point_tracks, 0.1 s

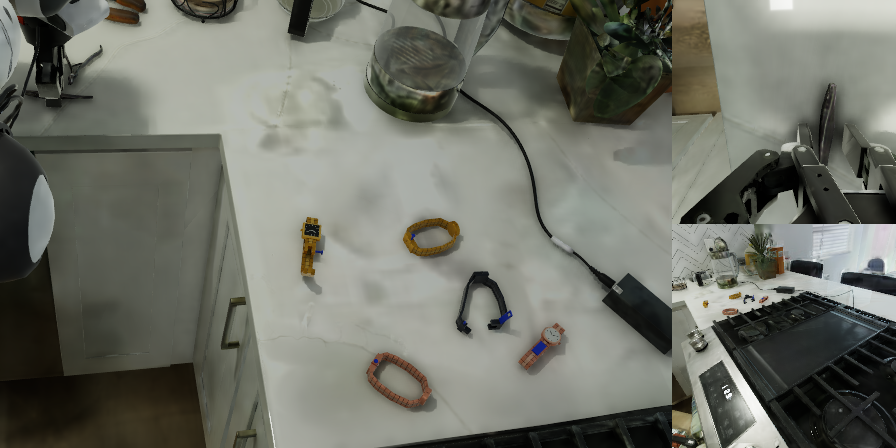R -404 -190 1144, -20 60 78, -13 -80 58, 30. Camera 869, 20 -60 -78
0: (47.4, 25.9, 1.050)
1: (53.4, 104.4, 1.129)
2: (55.9, 79.7, 1.159)

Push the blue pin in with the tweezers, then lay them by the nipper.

0: (47.6, 25.9, 1.051)
1: (53.5, 103.6, 1.130)
2: (55.8, 80.5, 1.158)
